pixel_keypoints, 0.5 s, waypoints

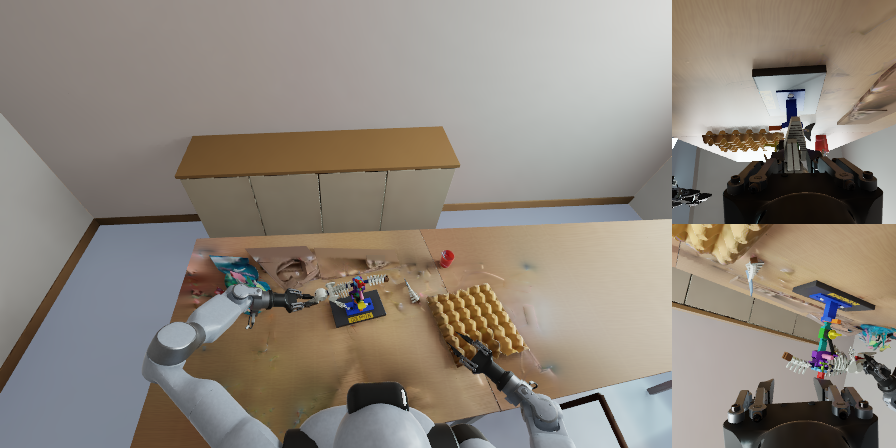R 398 389 1079, -64 -49 60, -71 67 -22, 47. L -83 300 1249, 89 12 43, -21 -73 65, 23. Camera 1290, -2 -66 -75

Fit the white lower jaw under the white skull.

R649711500624658501610684499 L452613500480610493481617506
